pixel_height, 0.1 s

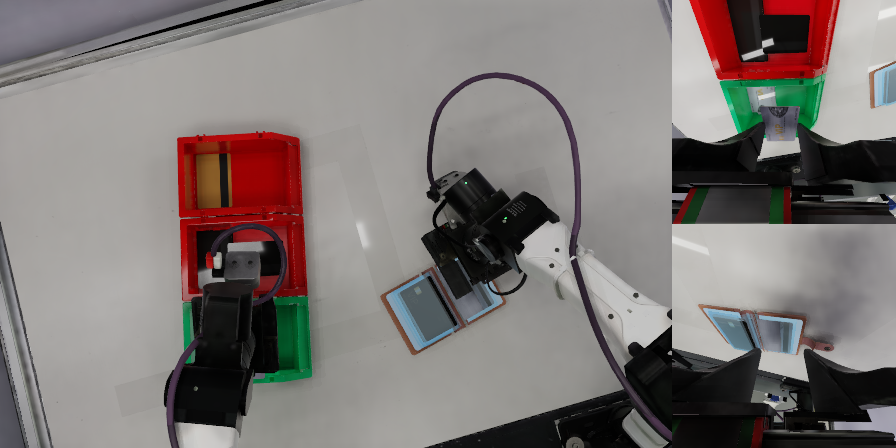R 210 1123 43, -13 99 -10, 86 16 48, 68. L -127 1044 -53, 1 95 31, 100 -1 3, 53. Camera 1162, 0 99 11, 100 0 0

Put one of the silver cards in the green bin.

R475275039500500500501 L250330096508498501496
